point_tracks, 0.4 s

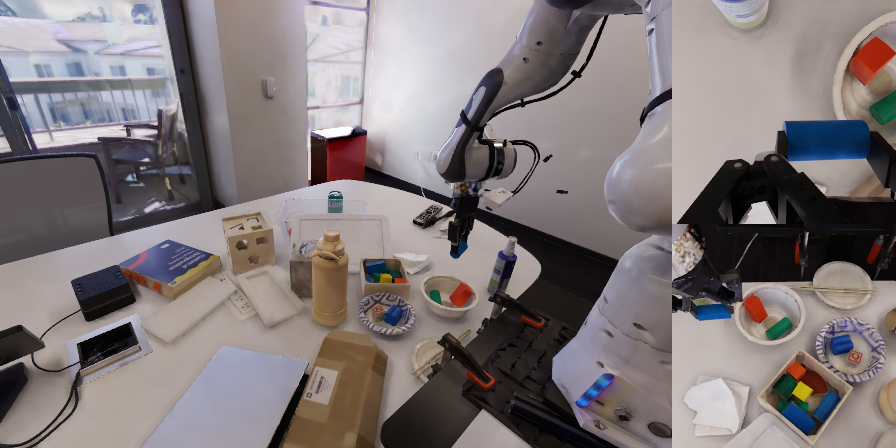R 361 67 958, 1 94 35, -65 27 -71, 60. Camera 647, 2 -88 -48
0: (464.2, 207.9, 0.916)
1: (464.1, 242.7, 0.986)
2: (453.7, 251.5, 0.930)

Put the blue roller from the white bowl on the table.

0: (466.1, 207.1, 0.989)
1: (464.4, 243.6, 1.032)
2: (457.0, 245.7, 1.010)
